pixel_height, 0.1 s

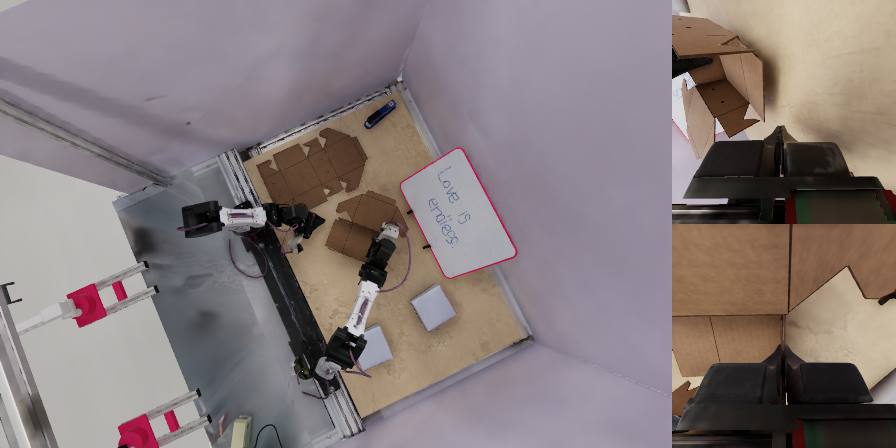R 162 1433 42, 21 82 53, 93 0 -36, 3. L -55 1457 139, 68 68 -26, -69 72 11, 0. Camera 1490, 0 100 9, 100 0 0

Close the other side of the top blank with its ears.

R378247056500500500497 L324223029502506491500
